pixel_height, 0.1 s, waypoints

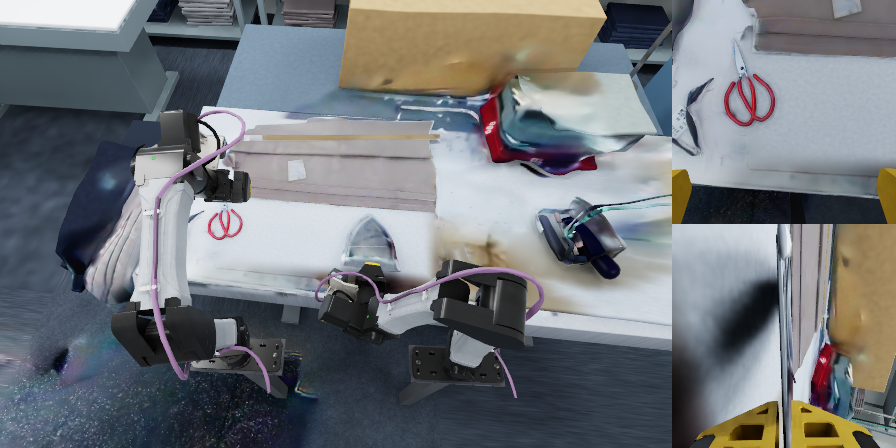R 83 854 369, 14 34 93, 3 -94 34, 2. L -251 654 463, 2 89 46, 100 0 -5, 92. Camera 926, 0 87 50, 100 0 0

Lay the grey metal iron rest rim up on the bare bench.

R371268065494500501513 L219189271498500500501
